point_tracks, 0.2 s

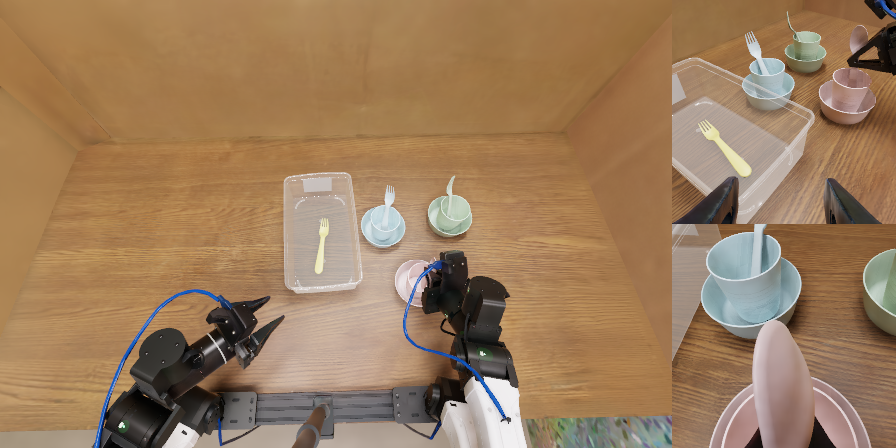R 210 108 710, -20 -46 86, 98 -16 14, 7. L -119 160 579, 73 -43 54, 65 68 -34, 42. Camera 814, -1 -43 -90
0: (456.9, 308.9, 0.606)
1: (423.3, 272.9, 0.708)
2: (434.3, 270.8, 0.712)
10: (210.2, 353.1, 0.514)
11: (281.4, 324.2, 0.568)
12: (261.8, 298.1, 0.589)

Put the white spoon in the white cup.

0: (453.8, 310.6, 0.623)
1: (422.6, 275.4, 0.725)
2: (430.7, 273.8, 0.728)
10: (210.2, 353.1, 0.514)
11: (281.5, 324.3, 0.568)
12: (261.8, 298.1, 0.589)
